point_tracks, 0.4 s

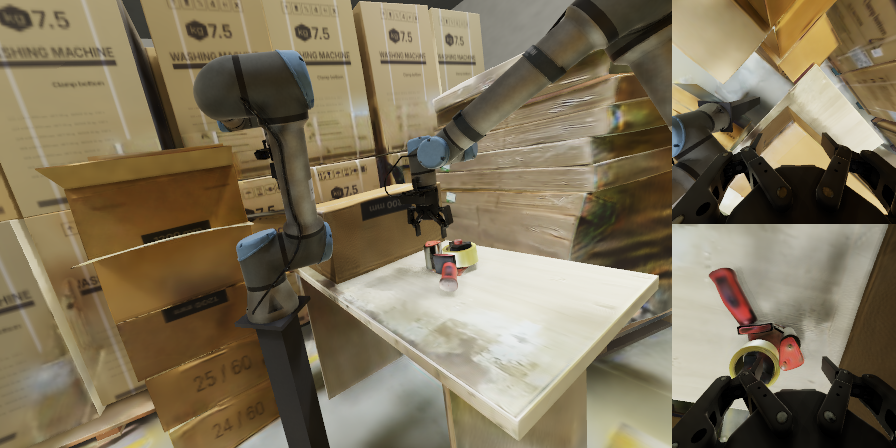R 317 44 863, 19 96 19, -62 -3 78, 88. L -202 -150 1069, 19 96 19, 29 -24 93, 88. Camera 370, -19 -96 -19
0: (426.7, 201.9, 0.841)
1: (446.5, 238.3, 0.821)
2: (417.1, 236.0, 0.905)
10: (280.3, 158.3, 1.046)
11: (292.8, 186.3, 1.119)
12: (280.7, 189.2, 1.019)

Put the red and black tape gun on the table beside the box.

0: (425.4, 193.1, 0.835)
1: (445.3, 229.6, 0.816)
2: (415.8, 228.1, 0.900)
10: (280.3, 158.3, 1.046)
11: (292.7, 186.3, 1.119)
12: (280.8, 189.2, 1.019)
